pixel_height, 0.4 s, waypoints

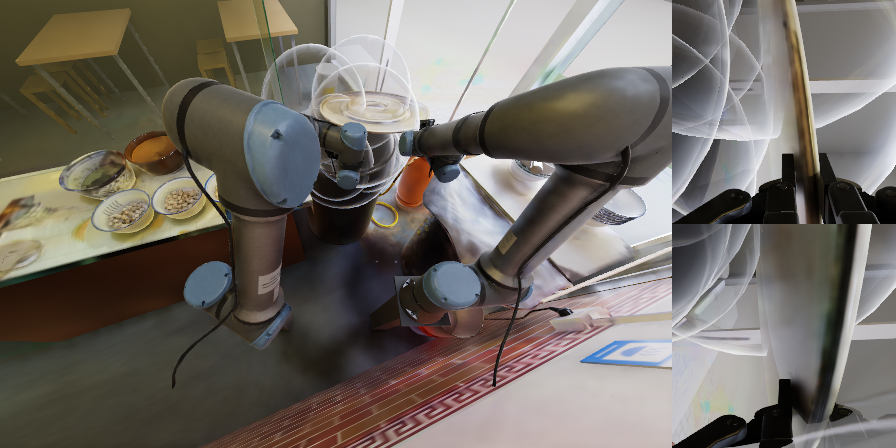R 362 550 817, -12 6 99, 4 -100 7, 16. L 91 539 768, 14 8 99, 3 -100 8, 14. Camera 747, 1 86 50, 100 -2 0

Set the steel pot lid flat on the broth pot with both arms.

R395138114506469497485 L343154119506485494486
